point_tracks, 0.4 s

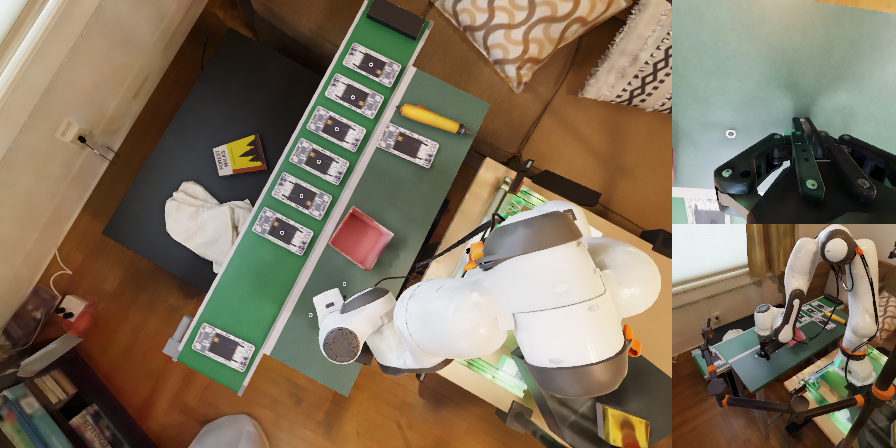R 7 250 1078, 0 8 100, -40 91 -7, 9. Camera 1407, 0 -10 -100
0: (338.9, 323.0, 0.958)
1: (340.7, 310.4, 1.079)
2: (336.5, 320.3, 1.077)

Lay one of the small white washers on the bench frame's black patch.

0: (345.1, 315.3, 0.883)
1: (345.7, 304.7, 1.003)
2: (342.6, 312.0, 1.002)
